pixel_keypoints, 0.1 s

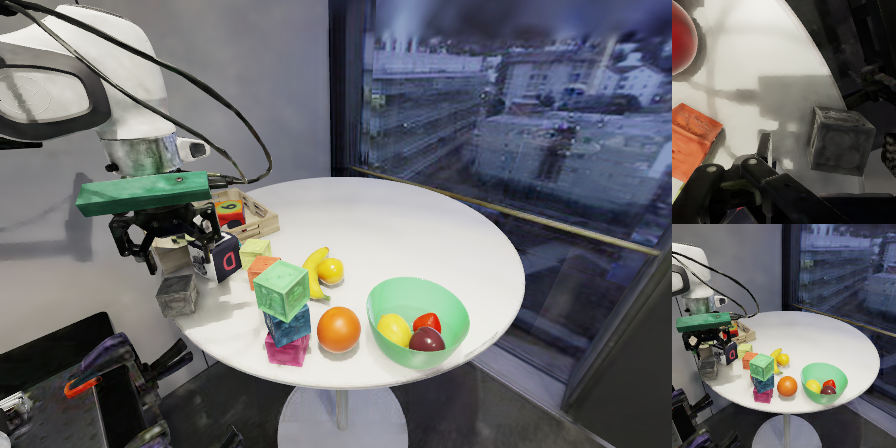R -261 71 470, 1 89 46, -93 18 -33, 79. Camera 399, -1 -88 -48

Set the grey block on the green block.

R319471531372557520308570544
